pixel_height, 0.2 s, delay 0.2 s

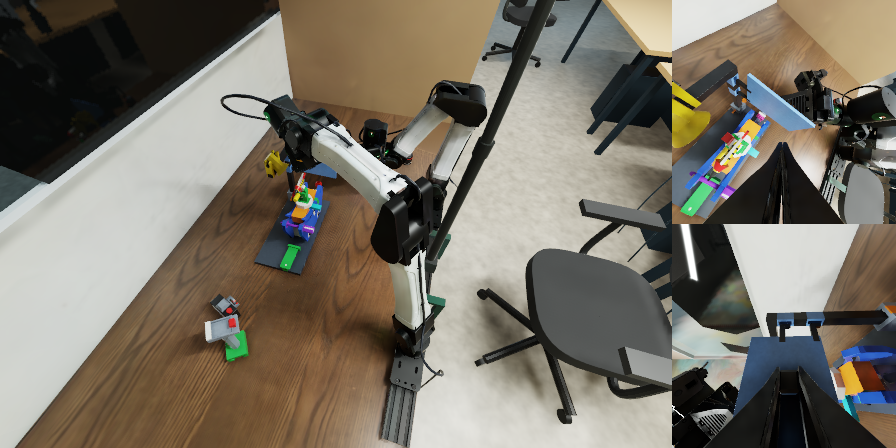R -54 578 706, -97 1 -23, 1 100 1, 18. L -54 494 620, 11 70 71, 90 -38 24, 0. Camera 782, 0 79 62, 100 0 0

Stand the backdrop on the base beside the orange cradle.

R317159205500501500486 L315156288500500500500
